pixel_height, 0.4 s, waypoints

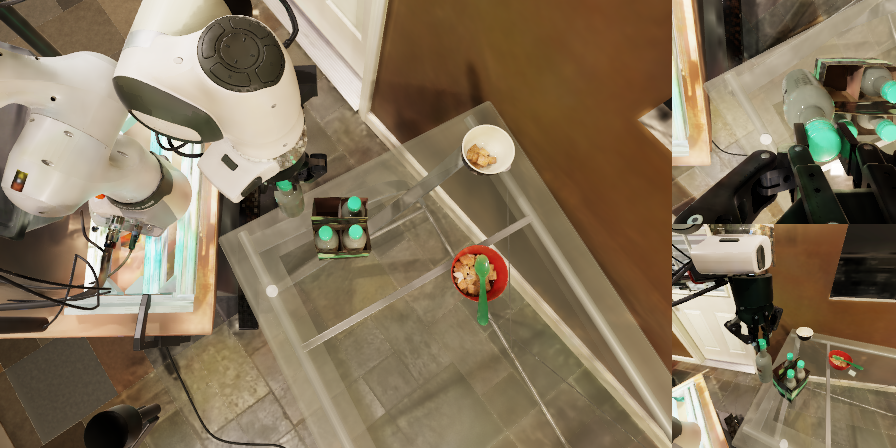R -82 660 211, -2 100 1, 100 2 3, 26. Camera 956, 0 98 21, 100 0 0

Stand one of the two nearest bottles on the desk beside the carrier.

R262205260499500498474
